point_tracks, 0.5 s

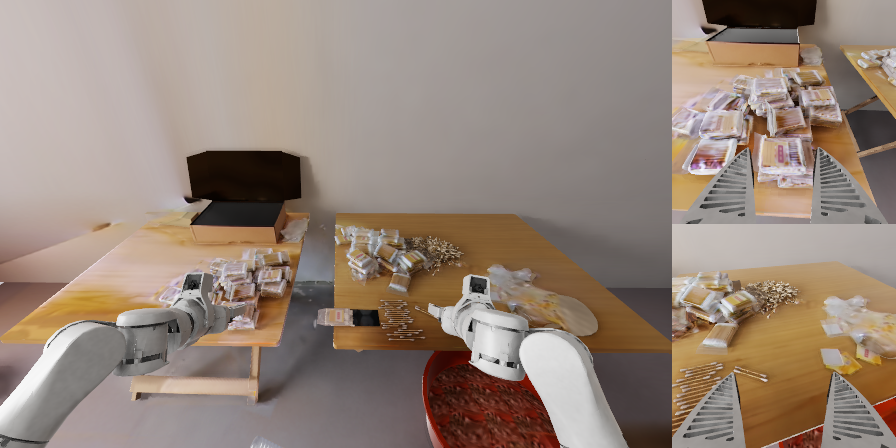R 315 233 712, 24 20 95, 95 13 -27, 119. L -293 227 731, -3 18 98, 100 -2 3, 83. Base. Camera 634, 0 -87 -50
0: (466.0, 319.2, 0.598)
1: (428.4, 307.2, 0.731)
2: (485.1, 318.9, 0.694)
10: (207.9, 315.0, 0.613)
11: (246.7, 307.6, 0.732)
12: (208.1, 308.8, 0.729)
base: (0.000, 0.000, 0.000)

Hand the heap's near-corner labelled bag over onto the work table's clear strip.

0: (457.4, 316.4, 0.602)
1: (420.8, 304.7, 0.734)
2: (476.6, 315.1, 0.700)
10: (211.0, 320.4, 0.630)
11: (249.1, 312.5, 0.749)
12: (210.9, 313.4, 0.747)
